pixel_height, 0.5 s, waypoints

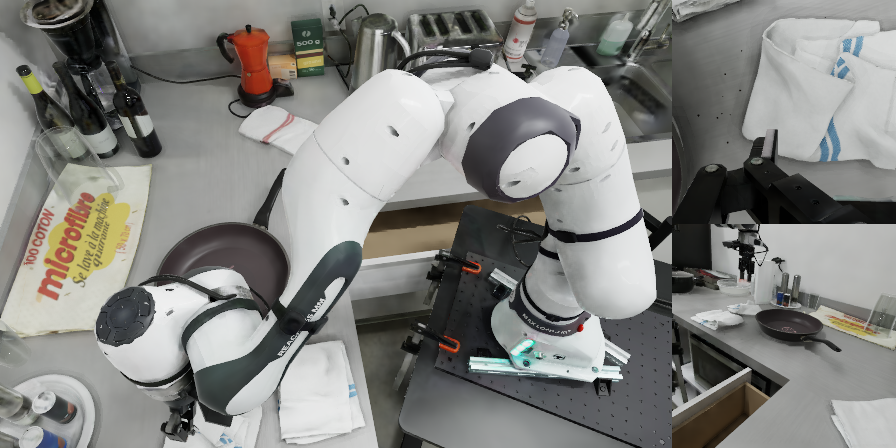R -229 801 208, 0 100 -1, -17 -1 -99, 80. Camera 976, 0 81 59, 100 0 0

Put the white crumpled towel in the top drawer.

R200404171501500500501
